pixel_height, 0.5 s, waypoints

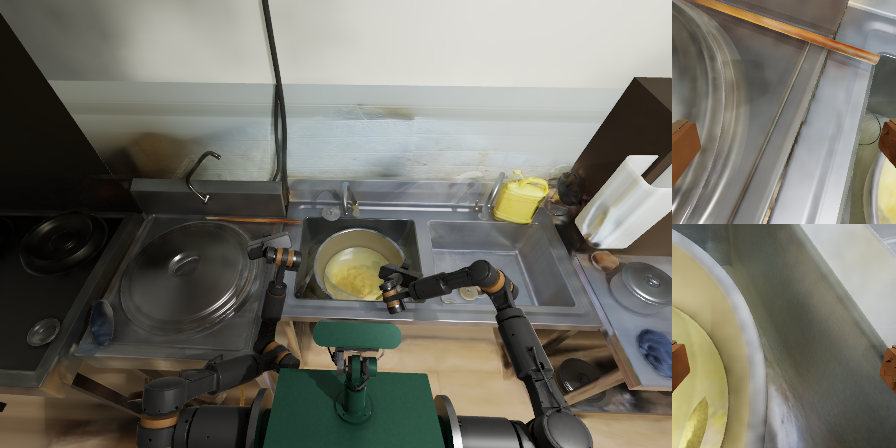R 278 1134 703, 43 67 61, 87 -14 -47, 72. L -249 973 736, -21 68 70, 94 -5 33, 72. Camera 1381, 0 77 64, 100 1 0

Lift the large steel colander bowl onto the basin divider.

L310252266494522504500
